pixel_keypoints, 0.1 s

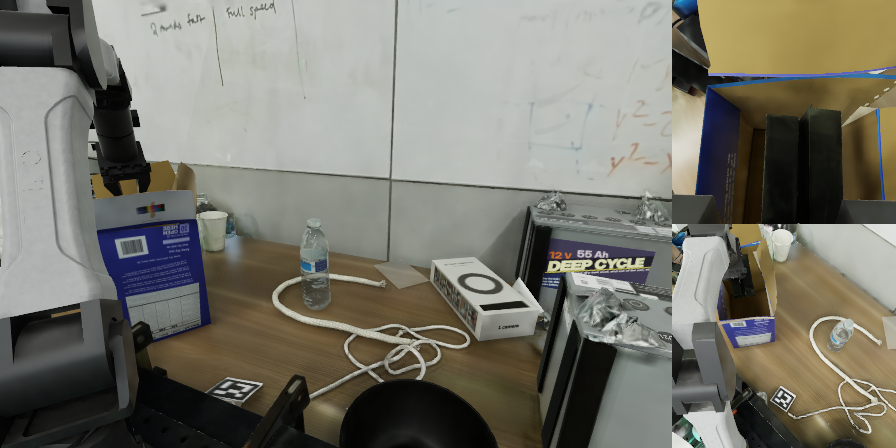R -409 -42 660, -27 66 70, 84 -20 51, 23. Camera 419, -2 -94 -34

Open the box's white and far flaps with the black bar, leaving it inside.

R297431525305505525317502507
